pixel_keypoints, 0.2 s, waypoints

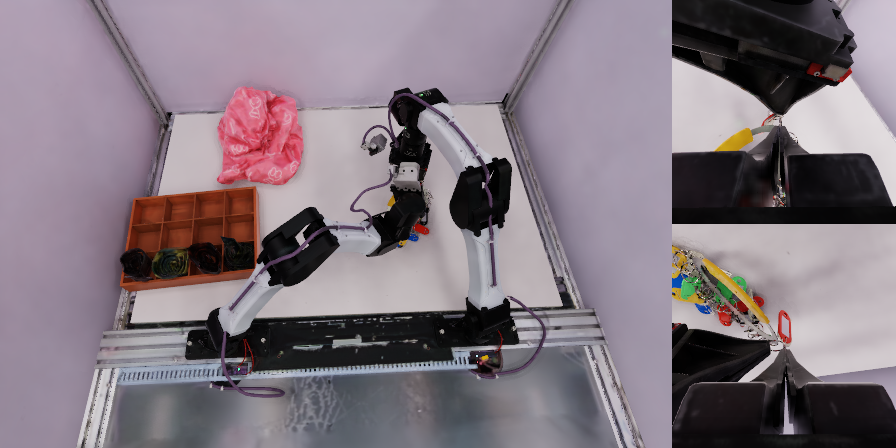R 226 -132 1012, 2 48 88, 29 -84 45, 2. L 226 -101 1008, 36 -76 55, 88 8 -46, 2. Camera 947, 0 -47 -89

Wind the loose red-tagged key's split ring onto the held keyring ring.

R592386504583432505585426501 L571495507584447510579447506
